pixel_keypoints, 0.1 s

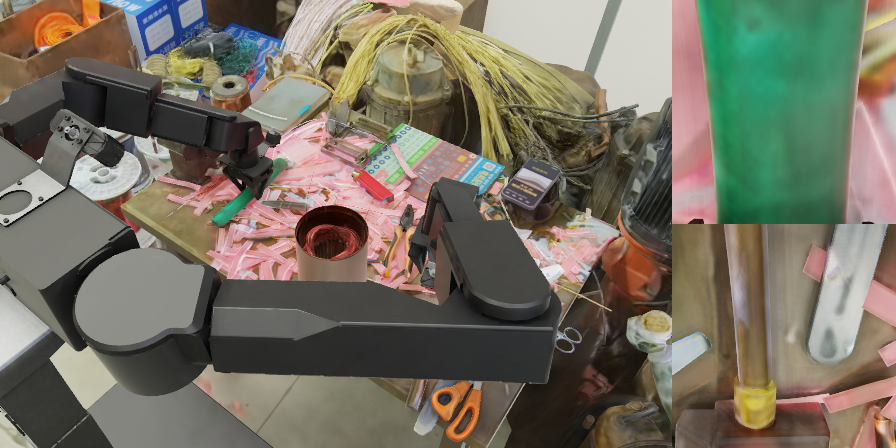R 175 82 998, 0 68 73, -92 -28 26, 58. L -190 -75 1320, 1 68 73, 81 42 -40, 44. Camera 930, 0 -68 -73

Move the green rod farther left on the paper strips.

R613499500626584499580561501 L409388500427460499404441501
